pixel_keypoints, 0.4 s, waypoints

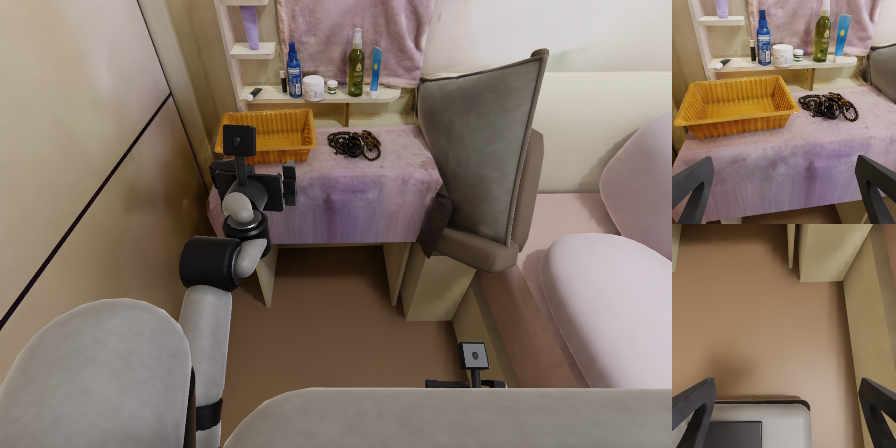R 223 306 630, 1 3 100, 100 1 -1, 90. L -125 -104 587, 11 -62 77, 99 7 -8, 89. Base. Camera 554, 0 -70 -72

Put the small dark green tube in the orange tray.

R643792500590739500644740500 L408471500460415500401409500 B519501499
